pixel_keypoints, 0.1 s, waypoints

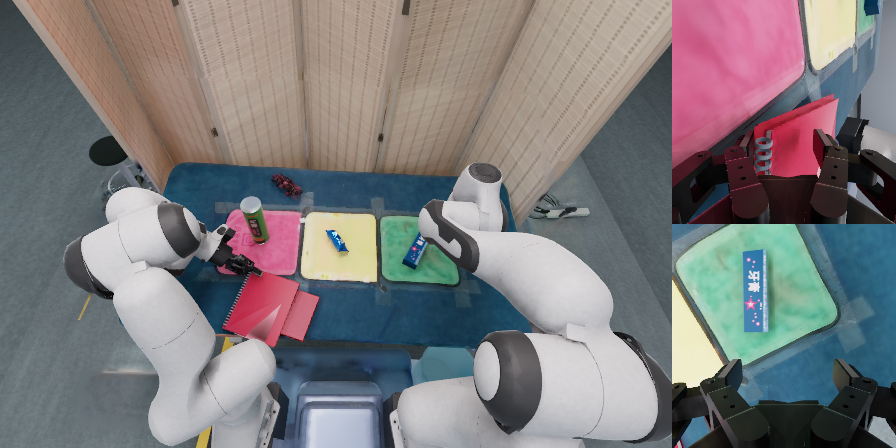R 322 50 1022, 1 49 87, 87 43 -25, 80. L -277 169 1171, 76 54 36, 56 -28 -78, 50. Camera 1123, 2 -55 -84

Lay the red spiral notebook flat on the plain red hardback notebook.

R619495500592514500623536500 L386549499422572497414578503
